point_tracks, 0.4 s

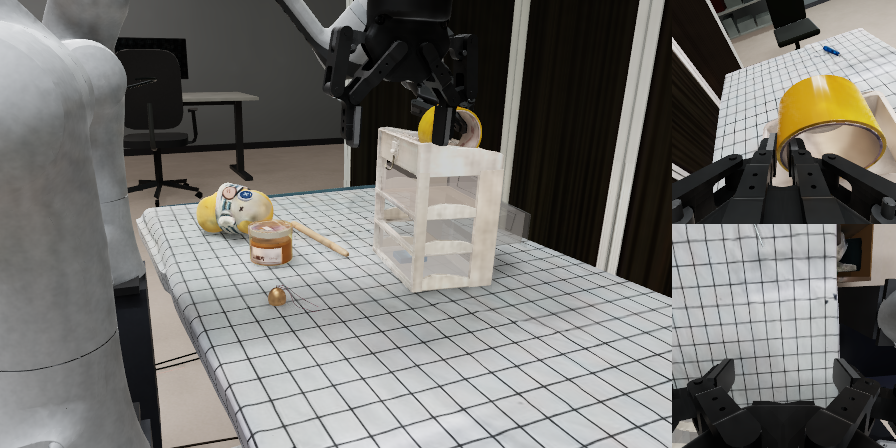R 59 -81 521, -5 95 30, -94 6 -33, 85. L 215 -173 916, 35 72 -60, -93 33 -15, 9. Camera 372, 1 -96 -29
0: (409.2, 4.2, 0.484)
1: (445.9, 138.7, 0.538)
2: (346.5, 139.1, 0.503)
10: (431.3, 81.4, 0.988)
11: (455.8, 124.1, 0.914)
12: (471.3, 118.9, 0.919)

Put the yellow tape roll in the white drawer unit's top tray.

10: (434.1, 84.5, 0.988)
11: (460.2, 126.8, 0.914)
12: (472.6, 122.7, 0.917)
